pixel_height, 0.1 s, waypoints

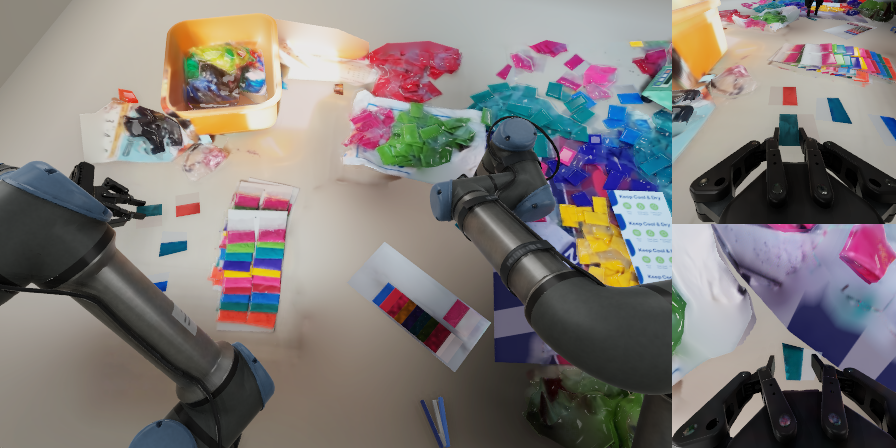R 342 975 553, -1 100 0, 67 0 -74, 57. L -495 968 561, 74 66 14, 19 0 -98, 32. Camera 996, 0 88 47, 100 0 0

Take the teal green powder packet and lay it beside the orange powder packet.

R473215018500499500501 L140210028500500500468
